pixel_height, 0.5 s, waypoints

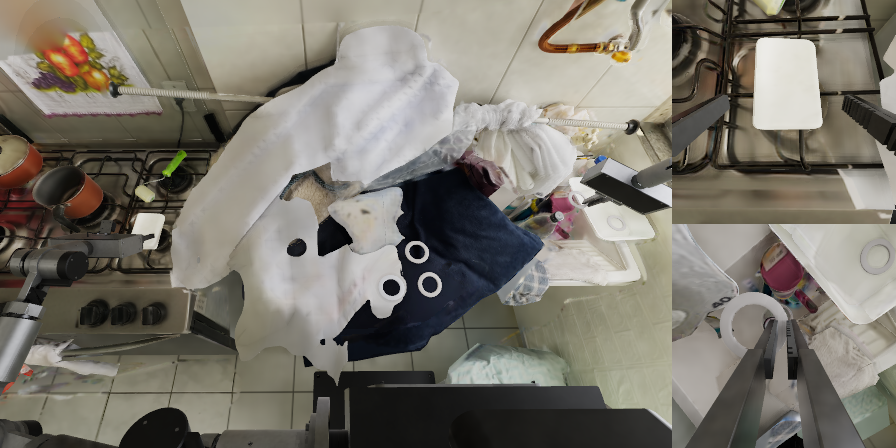R 710 763 473, 11 96 27, 82 7 -56, 8. L -559 793 382, -2 82 57, 100 3 0, 92. Camera 893, 0 88 47, 100 0 0

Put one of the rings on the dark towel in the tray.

R623220050508520485493 L133236100500500500501
